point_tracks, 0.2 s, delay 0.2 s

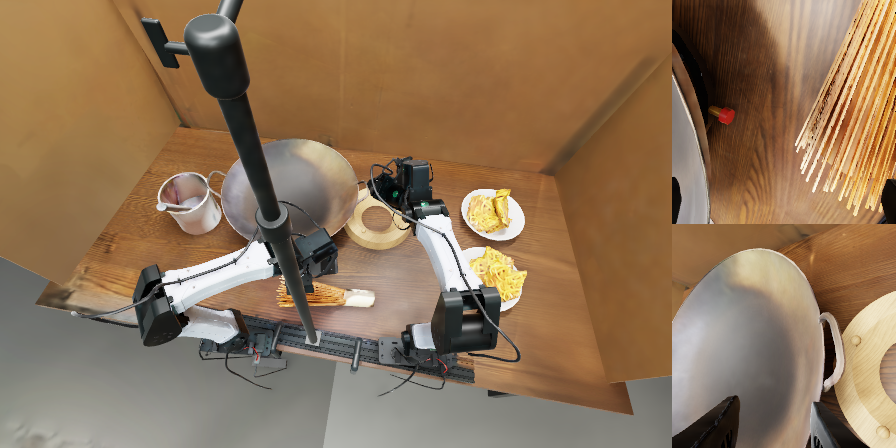R 111 -105 901, -45 -31 84, 77 34 54, 34. L -93 116 869, -1 14 99, 11 98 -14, 91. Camera 984, 0 -51 -86
0: (401.9, 196.9, 0.800)
1: (368.6, 182.7, 0.887)
2: (382.0, 190.4, 0.916)
10: (297.0, 266.2, 0.750)
11: (303.7, 287.4, 0.861)
12: (299.8, 246.4, 0.877)

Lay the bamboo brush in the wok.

0: (401.8, 196.9, 0.800)
1: (368.6, 182.6, 0.886)
2: (382.0, 190.4, 0.916)
10: (314.4, 281.2, 0.743)
11: (318.7, 301.7, 0.852)
12: (317.8, 259.5, 0.870)
